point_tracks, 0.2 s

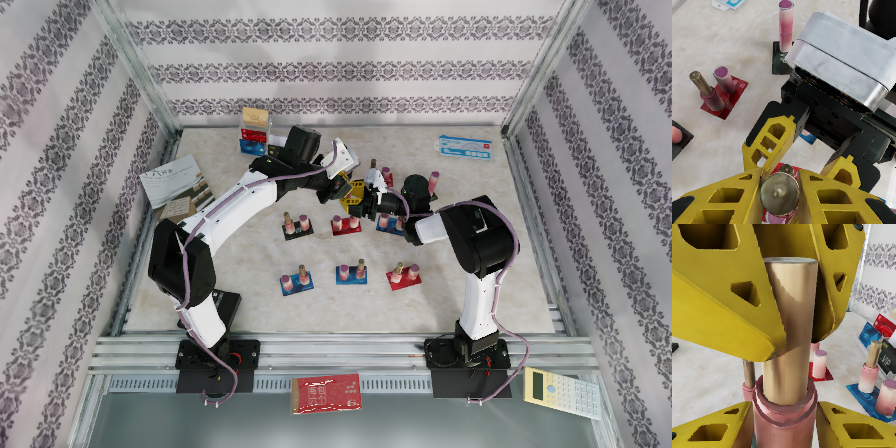R 24 -72 960, -98 -17 13, 21 -85 48, 29. L 26 -99 911, 71 5 70, 40 79 -46, 14. Camera 957, -2 -50 -87
0: (391.3, 204.0, 0.945)
1: (343.2, 204.1, 0.948)
2: (347.1, 188.5, 0.972)
10: (309.4, 176.6, 0.826)
11: (349.3, 188.8, 0.903)
12: (343.6, 178.5, 0.919)

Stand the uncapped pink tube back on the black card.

0: (394.7, 204.3, 0.941)
1: (345.3, 209.4, 0.937)
2: (351.0, 184.6, 0.973)
10: (309.7, 176.9, 0.827)
11: (348.4, 186.9, 0.907)
12: (345.1, 180.9, 0.916)
